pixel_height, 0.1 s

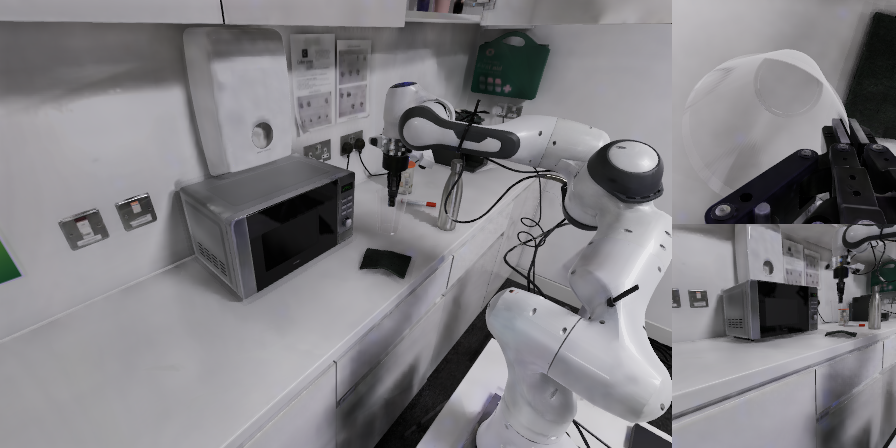R 172 455 908, 1 100 5, -13 5 -99, 5. Camera 626, 0 51 86, 100 0 0

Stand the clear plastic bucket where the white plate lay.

R388207174503503501495
